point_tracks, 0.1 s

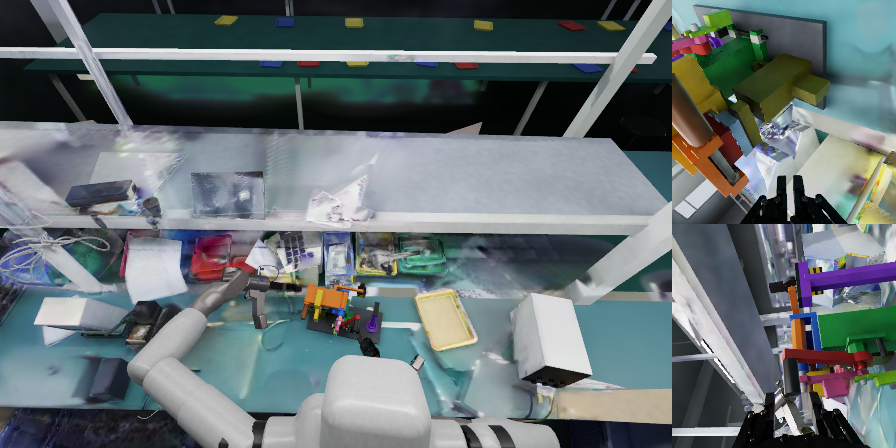R 85 367 1008, -47 -75 47, -18 60 78, 31. L -140 242 1164, 72 24 65, -69 20 70, 6. Camera 1192, 1 -63 -77
0: (382.5, 375.0, 0.952)
1: (364.4, 335.9, 0.988)
2: (360.5, 340.9, 1.029)
10: (270.4, 285.7, 1.087)
11: (296.1, 289.6, 1.173)
12: (300.4, 289.2, 1.155)

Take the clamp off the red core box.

0: (382.5, 374.9, 0.952)
1: (364.5, 335.8, 0.988)
2: (360.5, 340.8, 1.029)
10: (274.2, 274.3, 1.028)
11: (298.0, 280.9, 1.122)
12: (304.1, 280.5, 1.102)
